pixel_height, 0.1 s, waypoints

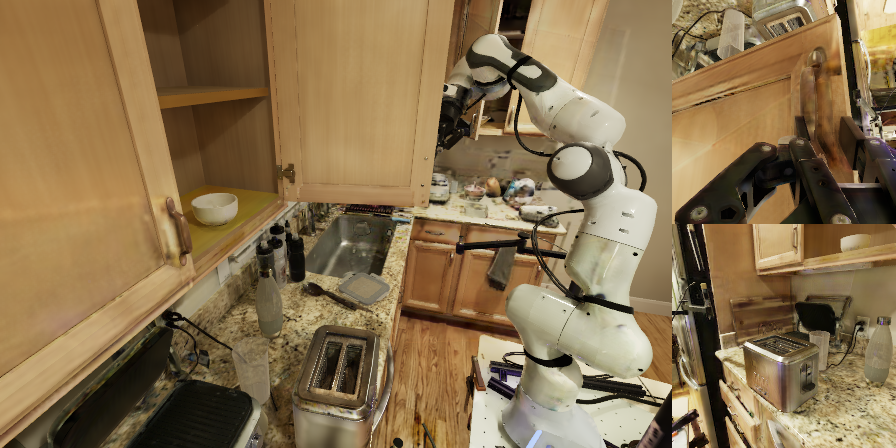R 266 213 921, -45 70 -56, 78 0 -63, 30. Camera 848, 0 43 90, 100 0 0

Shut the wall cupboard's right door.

R425163613494502503501
